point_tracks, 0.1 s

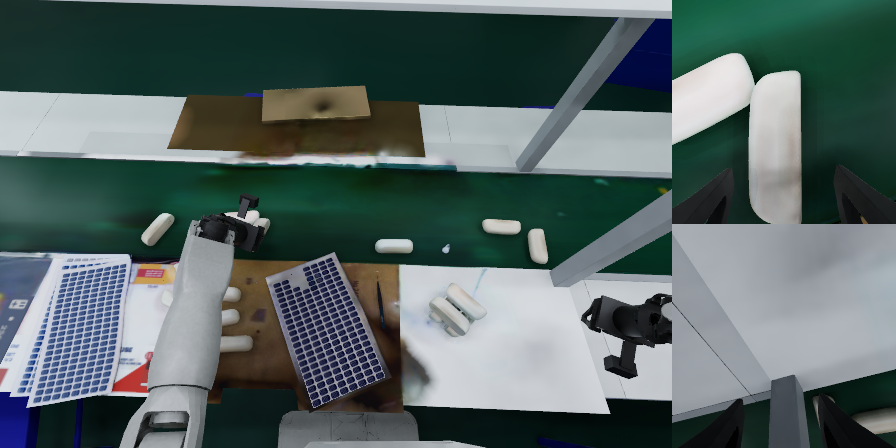R 573 213 728, 8 29 95, -93 -34 18, 45. L -236 29 933, 17 5 98, 93 32 -18, 61. Base. Head 0 60. Camera 874, 1 -50 -86
0: (640.9, 320.7, 0.613)
1: (613.1, 327.1, 0.722)
2: (581.5, 315.6, 0.734)
10: (231.4, 233.3, 0.815)
11: (264.8, 238.9, 0.926)
12: (239.4, 229.5, 0.941)
base: (0.000, 0.000, 0.000)
head: (0.000, 1.054)

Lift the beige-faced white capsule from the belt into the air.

0: (641.0, 320.6, 0.613)
1: (613.1, 327.0, 0.722)
2: (581.7, 315.6, 0.733)
10: (232.8, 236.0, 0.826)
11: (265.7, 241.3, 0.937)
12: (240.3, 231.9, 0.952)
